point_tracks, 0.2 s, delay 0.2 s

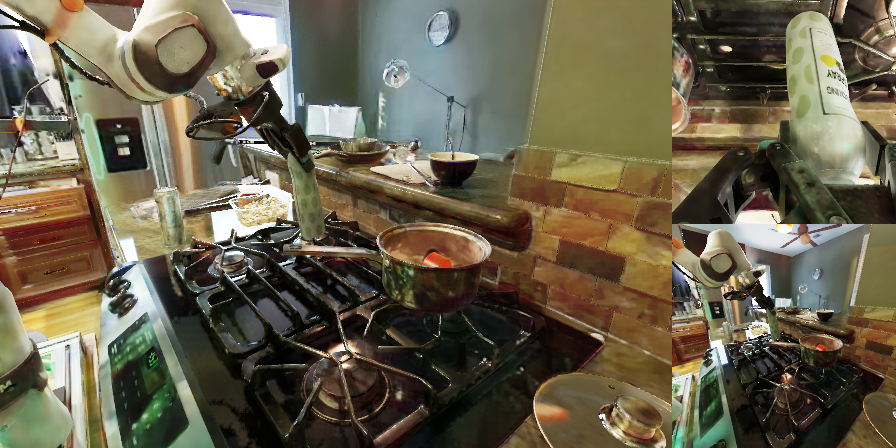R -67 -116 691, 47 65 60, -59 -28 76, 52. Camera 387, -1 -94 -35
0: (264.5, 112.2, 0.619)
1: (311.1, 166.8, 0.664)
2: (292.0, 161.3, 0.718)

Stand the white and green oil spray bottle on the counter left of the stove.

0: (268.1, 106.9, 0.620)
1: (309.9, 159.4, 0.680)
2: (301.5, 157.1, 0.704)
